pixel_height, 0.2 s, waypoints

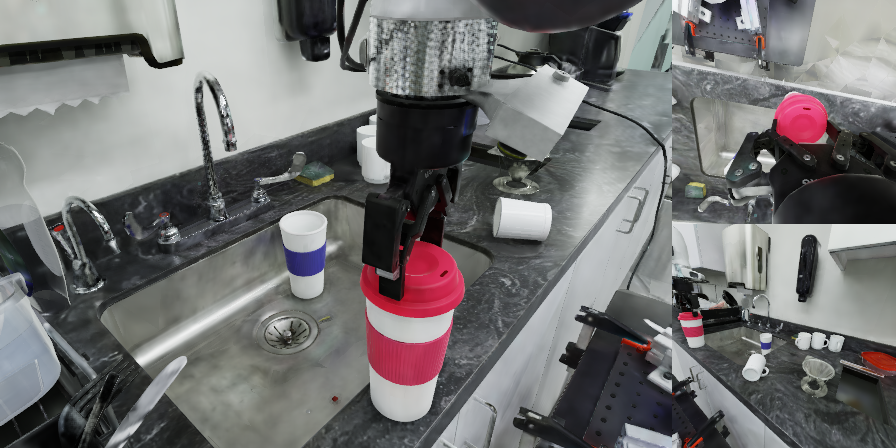R 65 237 334, -1 100 0, -54 0 -84, 81. Camera 410, -1 49 87, 100 2 0

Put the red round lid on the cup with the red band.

R415275168499500499461
